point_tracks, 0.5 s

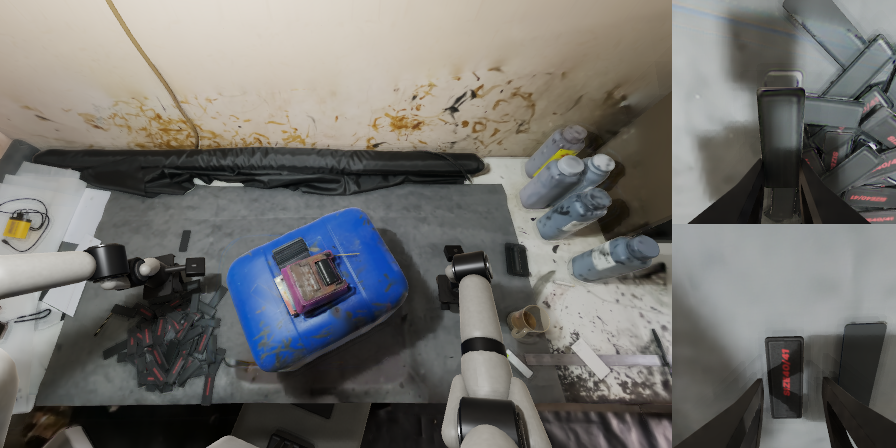R 299 191 797, 0 42 91, 100 0 0, 37. L -408 163 774, 7 47 88, 22 85 -48, 21. Base. Camera 822, 0 -43 -90
0: (465.3, 284.8, 0.689)
1: (436.8, 295.5, 0.797)
2: (458.3, 295.5, 0.797)
10: (150.4, 271.5, 0.669)
11: (178.6, 294.5, 0.764)
12: (179.1, 279.5, 0.784)
base: (0.000, 0.000, 0.000)

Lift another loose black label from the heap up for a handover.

0: (465.3, 284.8, 0.689)
1: (436.8, 295.4, 0.797)
2: (458.4, 295.5, 0.797)
10: (149.7, 271.7, 0.668)
11: (177.9, 293.4, 0.765)
12: (178.3, 281.6, 0.781)
